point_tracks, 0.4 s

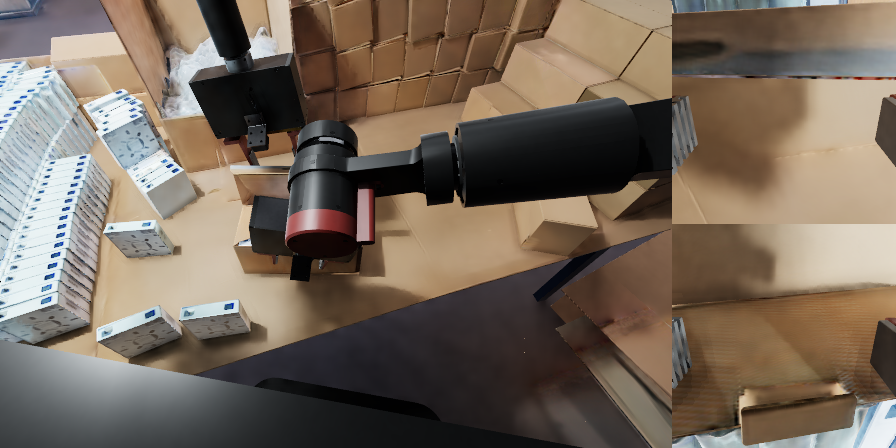R -60 58 530, -18 42 89, -98 -13 -14, 70. L -100 -104 541, 17 67 72, -98 10 14, 69. Base. Head 10 52. Camera 539, 1 -61 -79
0: (306.8, 230.4, 0.423)
1: (326.3, 262.2, 0.536)
2: (272.0, 256.2, 0.524)
10: (251.4, 94.3, 0.455)
11: (252.0, 166.1, 0.547)
12: (302.8, 159.4, 0.535)
base: (0.000, 0.000, 0.000)
head: (0.173, 0.908)

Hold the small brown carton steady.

0: (307.5, 231.1, 0.430)
1: (326.4, 262.2, 0.544)
2: (273.2, 256.6, 0.531)
10: (251.5, 96.7, 0.456)
11: (252.0, 167.9, 0.549)
12: (302.9, 161.2, 0.536)
head: (0.173, 0.906)
